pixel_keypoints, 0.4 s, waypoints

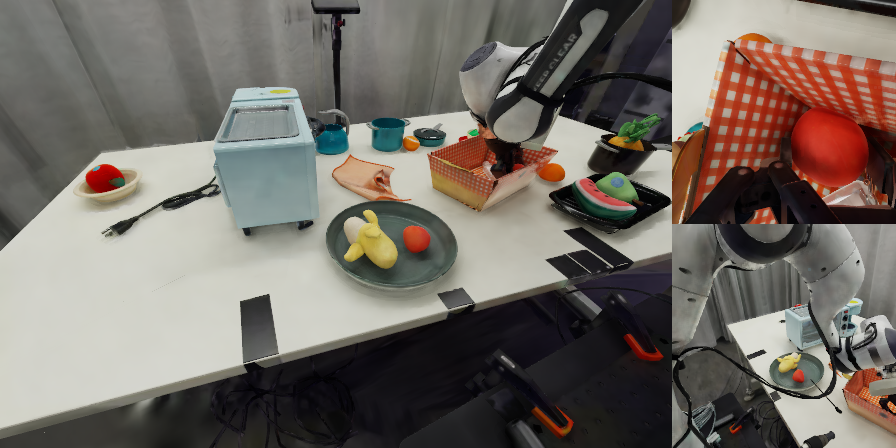R 476 -137 724, 60 53 60, -53 83 -20, 55. Camera 387, -3 -79 -62

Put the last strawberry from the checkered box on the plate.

R671363475682409471680418485
